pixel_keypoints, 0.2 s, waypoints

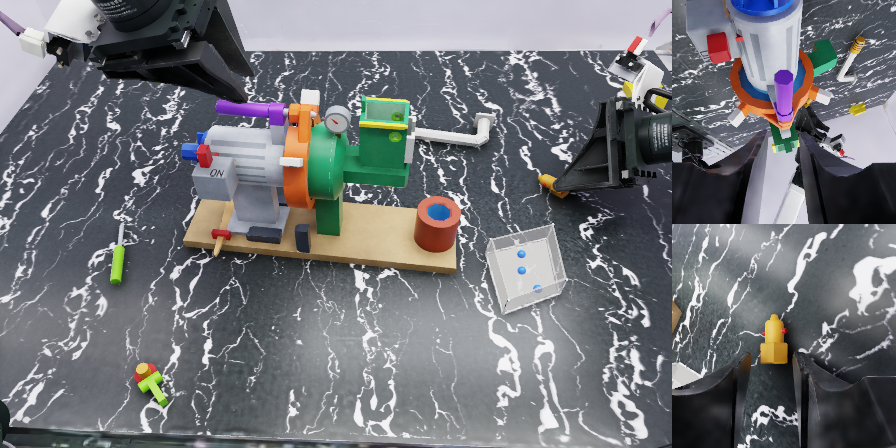R 307 -60 658, -67 4 74, 74 -3 67, 37. L -100 -136 476, 30 47 83, 14 -88 45, 27. Camera 483, -2 -67 -74

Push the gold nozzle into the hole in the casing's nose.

R843413496732430516738431478 L320127498401256501389318497
